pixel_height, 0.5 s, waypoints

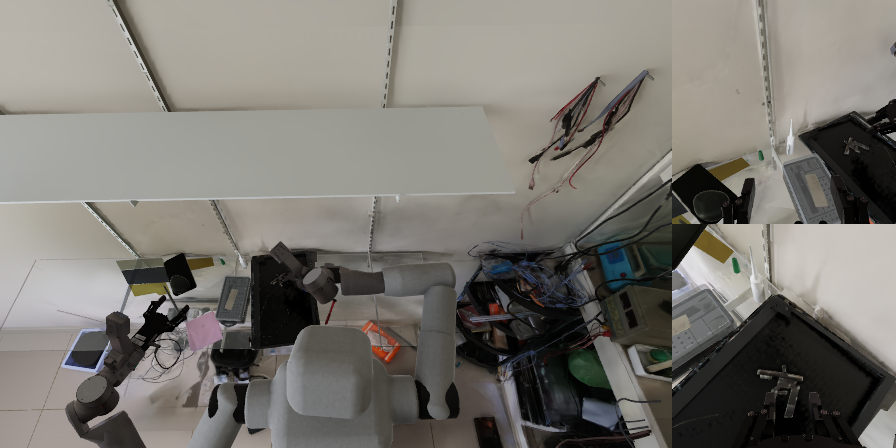R -172 1070 501, -50 73 46, 66 -1 75, 32. L -459 930 344, 36 24 90, 93 -1 -37, 70. Camera 1182, 0 83 55, 100 0 0

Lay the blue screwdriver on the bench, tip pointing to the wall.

R312252129525475494499
